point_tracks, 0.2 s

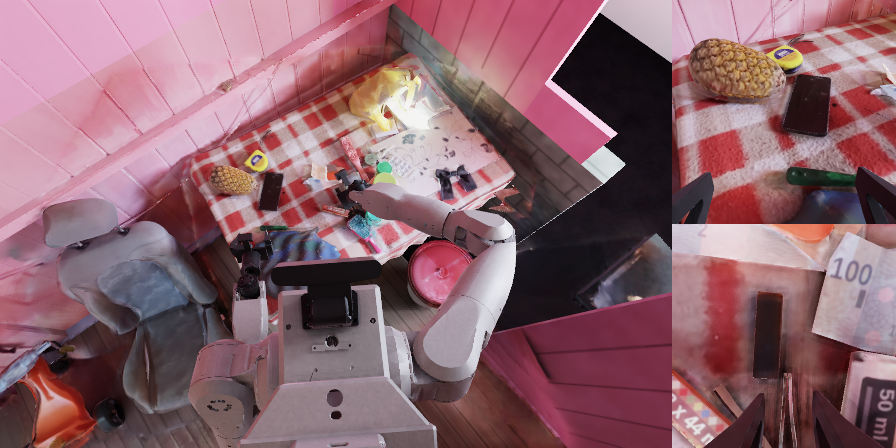R 48 -98 1469, -16 5 99, 86 -48 16, 29. L -285 37 1301, -9 -75 66, 99 -10 3, 88. Camera 1365, -2 -35 -94
0: (354.9, 194.8, 1.350)
1: (343.0, 201.6, 1.465)
2: (353.8, 195.6, 1.473)
10: (251.0, 263.2, 1.222)
11: (268.7, 233.2, 1.302)
12: (237.2, 236.3, 1.299)

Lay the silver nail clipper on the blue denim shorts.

0: (354.8, 195.8, 1.355)
1: (343.1, 202.7, 1.470)
2: (353.7, 196.8, 1.477)
